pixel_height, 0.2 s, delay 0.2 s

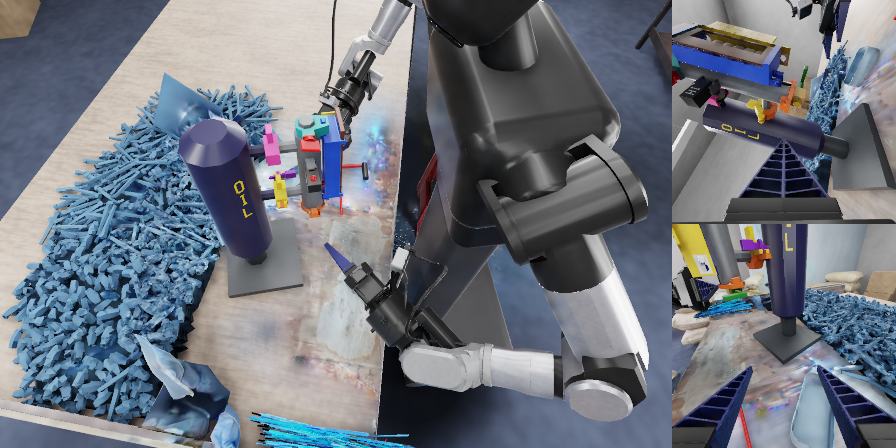R -61 750 688, -46 19 -87, -88 5 47, 84. L -13 684 376, -62 -15 77, 10 96 26, 0. Camera 887, 0 85 53, 100 0 0

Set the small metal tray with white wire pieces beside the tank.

R314155105507525497501 L329247202499500500500
